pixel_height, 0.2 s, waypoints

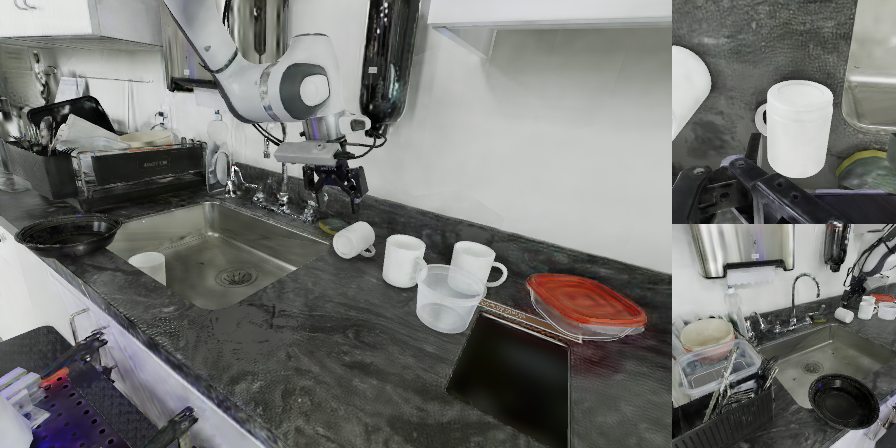R 27 244 708, 23 96 13, -82 12 56, 86. Camera 360, 3 37 93, 100 -8 0

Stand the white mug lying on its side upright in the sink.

R346211111501502497500
